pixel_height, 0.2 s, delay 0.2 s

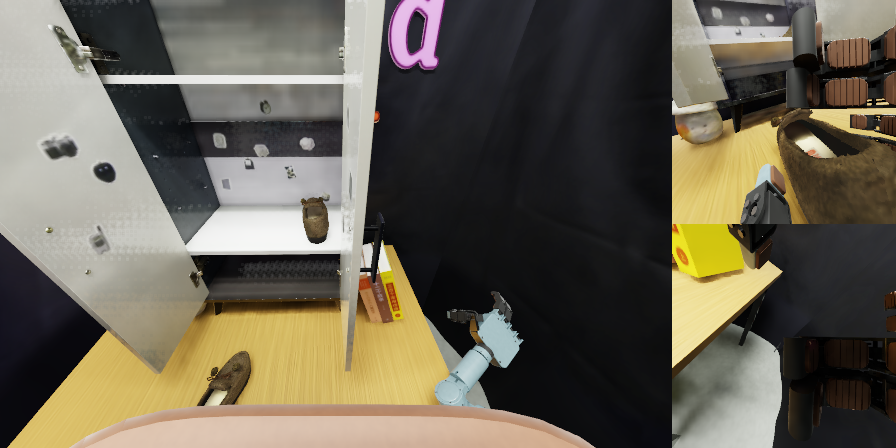R 436 634 420, -24 71 66, -96 -10 -25, 145, tips -79 -43 124, -125 -204 92, -101 -217 86, -14 -82 62, 5 -92 53. L -338 695 173, -11 23 97, 99 -6 13, 102, tips -77 61 116, -99 175 111, -75 188 107, -12 82 61, 8 91 52. Base. Camera 755, 0 56 83, 100 0 0

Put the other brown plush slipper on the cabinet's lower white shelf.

R469315121500500500501t500500500i500500500l500500500 L200419054502500500502t500500500i500500500m500500500l500500501 B500500500
